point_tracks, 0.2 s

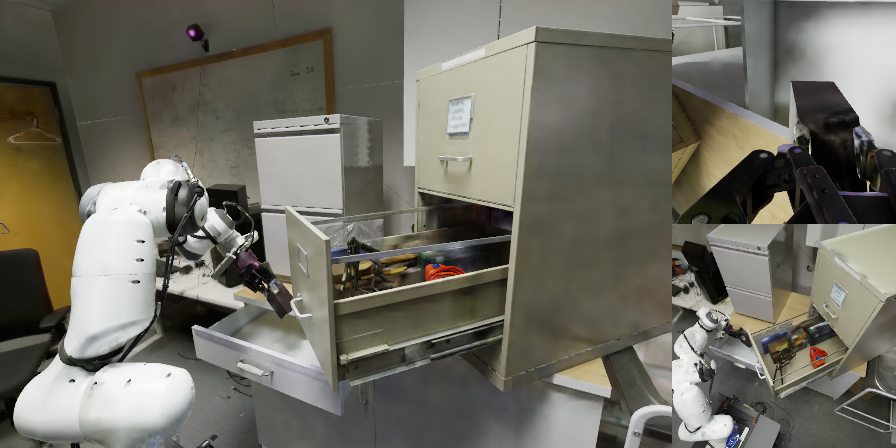R -209 242 1083, 66 75 -4, -63 57 53, 36. Camera 586, -5 -97 -24
0: (249.9, 269.2, 1.088)
1: (277.7, 292.7, 1.069)
2: (268.8, 300.4, 1.098)

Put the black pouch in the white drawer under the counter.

0: (251.7, 279.8, 1.106)
1: (276.2, 305.3, 1.091)
2: (273.1, 308.1, 1.102)
